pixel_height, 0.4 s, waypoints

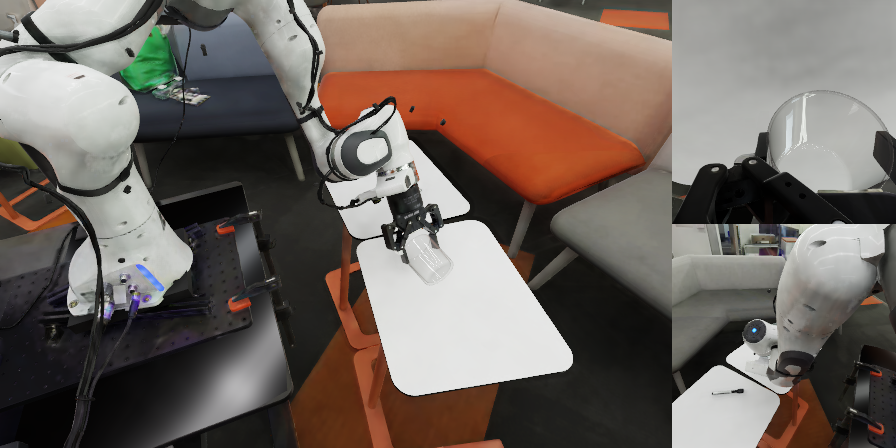R 155 645 535, 26 83 -49, 88 0 47, 81. Camera 695, -5 70 71, 100 7 0

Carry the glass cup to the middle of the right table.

R423254045499496500474
